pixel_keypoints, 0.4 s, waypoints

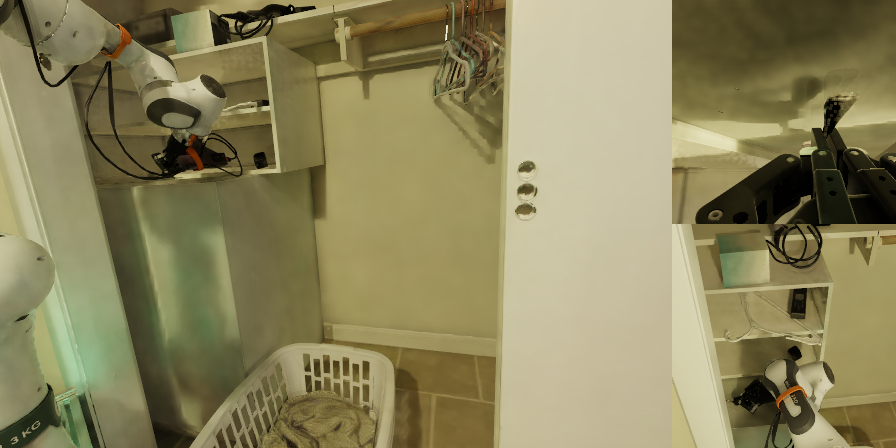R -502 -152 973, -64 50 59, -56 23 -80, 5. Camera 859, -8 -97 -22

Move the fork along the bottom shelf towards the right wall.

R345375488334414484329416491
